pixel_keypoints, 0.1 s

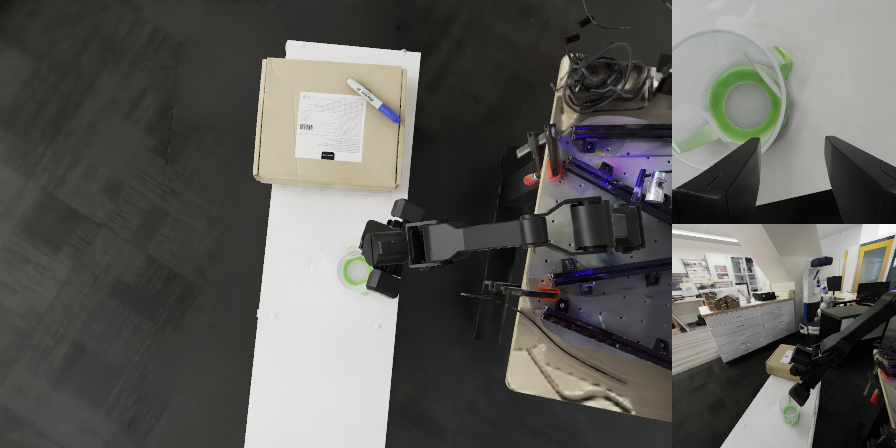R 90 53 1415, -37 8 93, 33 -92 21, 30. Camera 1530, 0 -7 -100

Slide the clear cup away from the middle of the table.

R571536502541554502547525501
